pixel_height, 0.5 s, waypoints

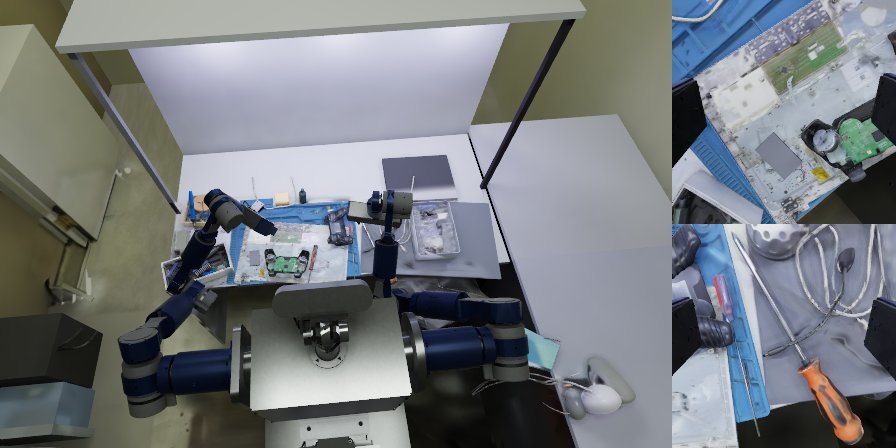R 105 1098 645, 7 93 36, 98 0 -18, 86. L -250 1098 642, 20 93 30, 82 1 -57, 86. Camera 1258, -1 86 50, 100 1 0

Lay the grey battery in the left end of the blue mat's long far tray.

R374222161 L255240106469440507459
